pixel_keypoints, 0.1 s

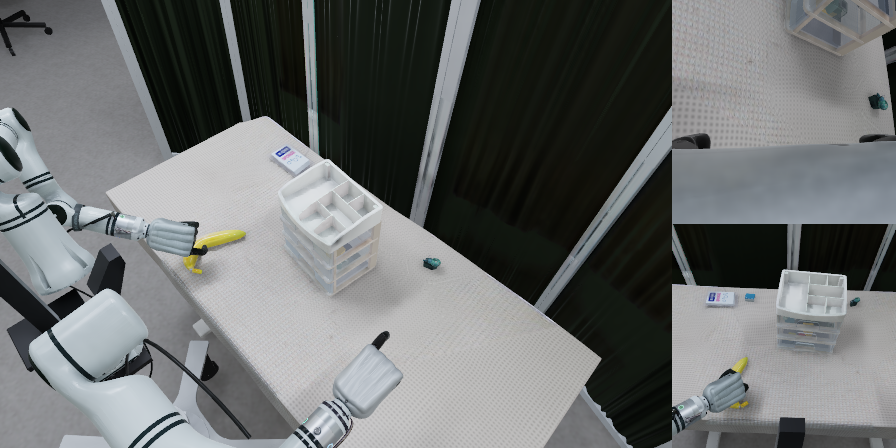R 61 261 817, -4 -6 100, 63 -78 -2, 106, tips -23 66 141, -31 158 141, -33 83 87, -45 85 69, -60 79 59. L -376 48 1148, 23 7 97, 90 38 -24, 52, tips -10 89 126, 6 132 149, 14 81 85, 30 85 76, 47 83 69. Camera 967, 0 -64 -76

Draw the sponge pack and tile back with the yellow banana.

L330537486369537492341527487i500500500
